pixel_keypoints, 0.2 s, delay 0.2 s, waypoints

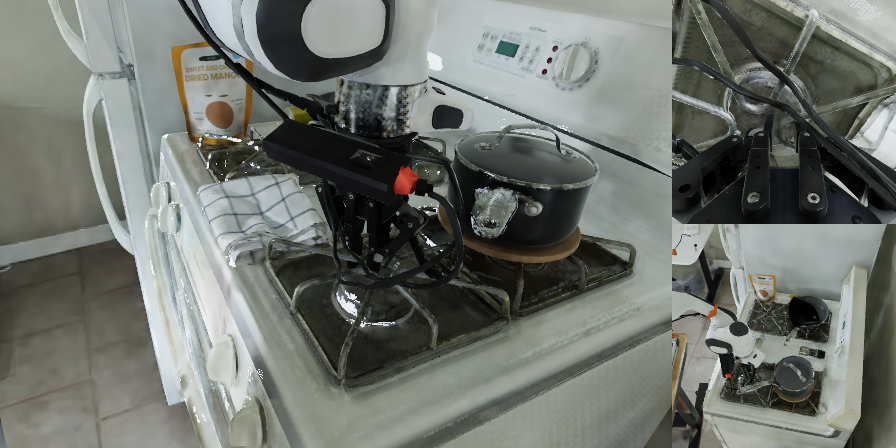R 33 44 535, -4 85 52, -79 -35 50, 19. Camera 349, 4 -85 -52

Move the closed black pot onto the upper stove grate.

R536414498553571484504537512
